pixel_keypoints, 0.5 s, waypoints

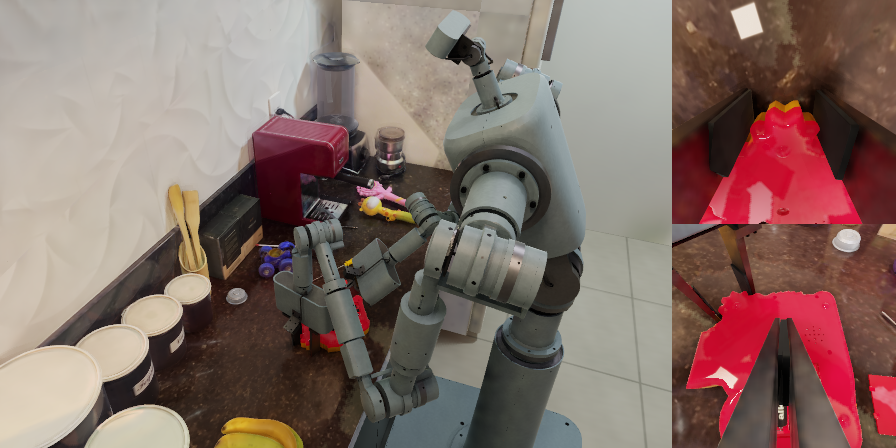R -4 193 1275, -73 62 30, -14 -56 82, 0. L -71 284 1239, 0 83 56, -78 -35 52, 47. Camera 948, 0 -83 -56

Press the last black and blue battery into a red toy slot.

R541576507505624507504616507 L468620501467673493475679511
